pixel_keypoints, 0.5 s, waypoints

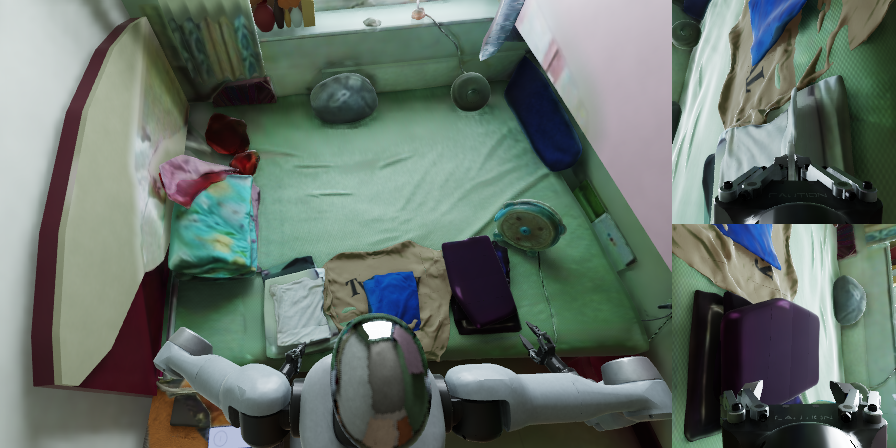R 659 370 1219, -27 -56 79, -3 -81 -59, 75. L -121 466 1349, 39 -41 83, 14 91 39, 9. Camera 1462, -2 -49 -87

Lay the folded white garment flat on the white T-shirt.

R712701500683668498691646502 L454713500470685502468672498
